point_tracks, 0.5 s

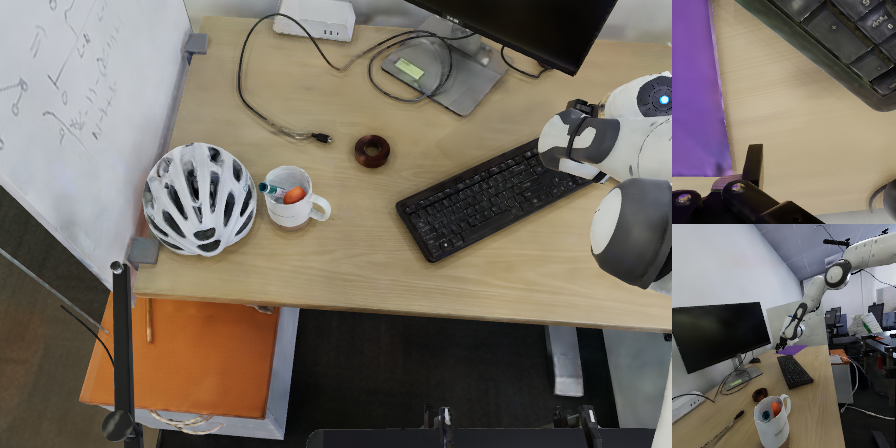R 538 -211 1118, 19 -9 98, -93 -33 15, 87. Camera 965, 1 -46 -89
0: (615.2, 115.2, 1.001)
1: (623.6, 129.3, 1.110)
2: (571.0, 113.8, 1.126)

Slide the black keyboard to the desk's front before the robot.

0: (612.5, 114.4, 1.002)
1: (621.1, 126.3, 1.112)
2: (568.2, 112.4, 1.127)
